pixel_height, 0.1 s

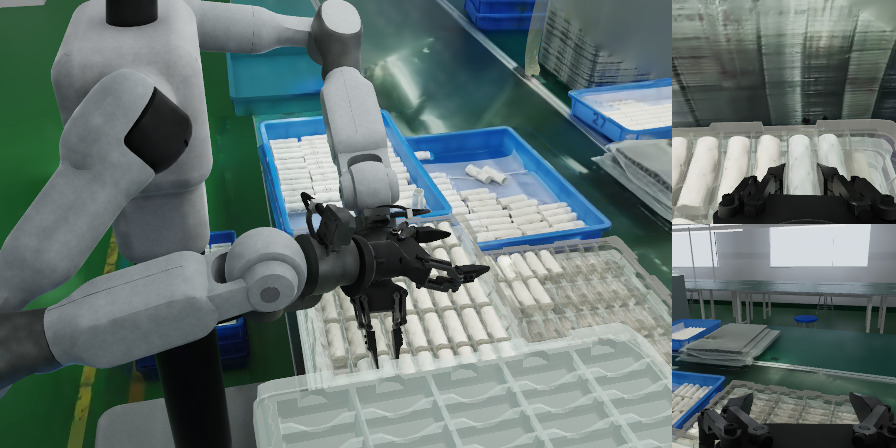R 182 546 726, 86 23 45, 46 0 -89, 89. L 81 757 720, 11 63 -77, -99 1 -13, 31. Camera 926, 0 57 82, 100 0 0

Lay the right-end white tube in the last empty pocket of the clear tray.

L388338190506505495499
